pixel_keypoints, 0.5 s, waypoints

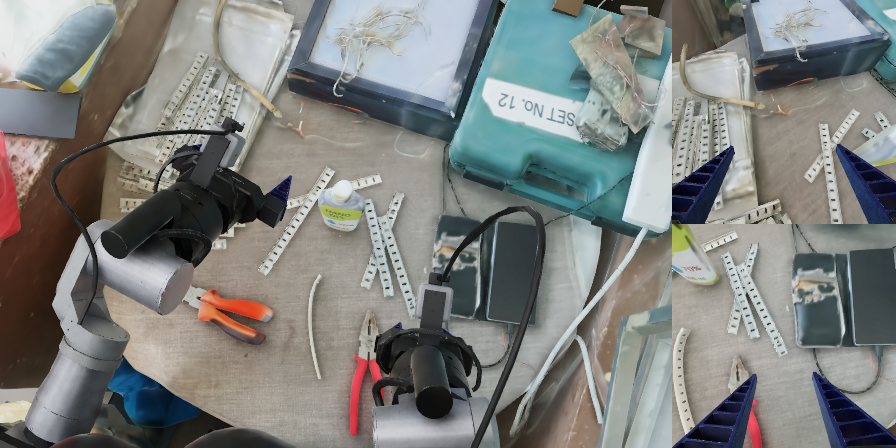R 120 149 943, 6 -29 96, 99 13 -3, 58. L -114 -90 965, 43 -52 74, 85 50 -14, 103. Camera 1037, 0 -25 -97

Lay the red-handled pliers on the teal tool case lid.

R537772530507718530561721531
